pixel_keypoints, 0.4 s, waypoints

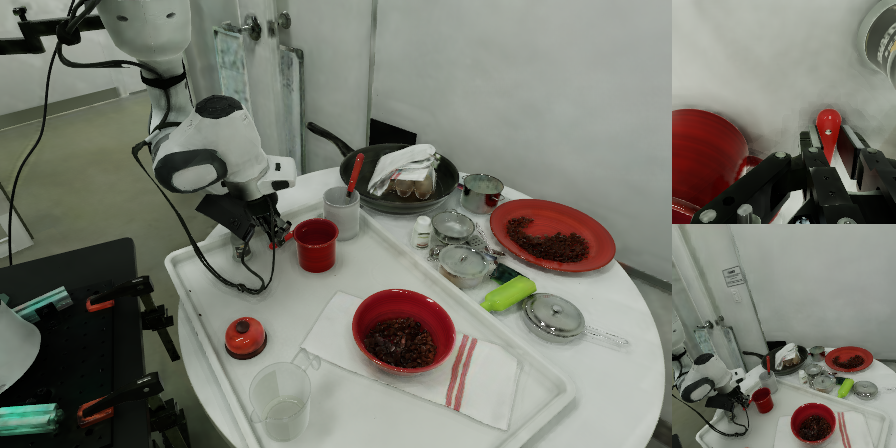R -130 32 878, 17 64 75, -76 -40 51, 16. Camera 587, 0 -79 -61

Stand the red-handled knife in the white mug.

R429374415444454419437450409
